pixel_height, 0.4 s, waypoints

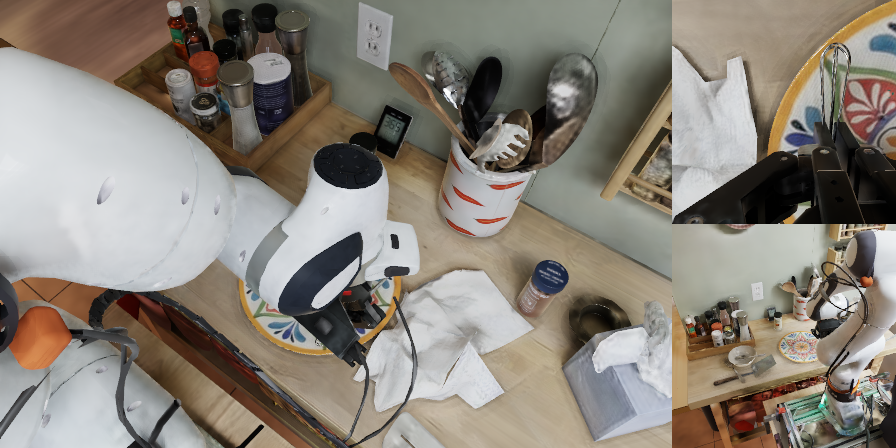R 18 753 355, 1 100 -1, -73 1 69, 8. Camera 821, 1 82 57, 100 -1 0

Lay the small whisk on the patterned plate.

R344313046501502501492
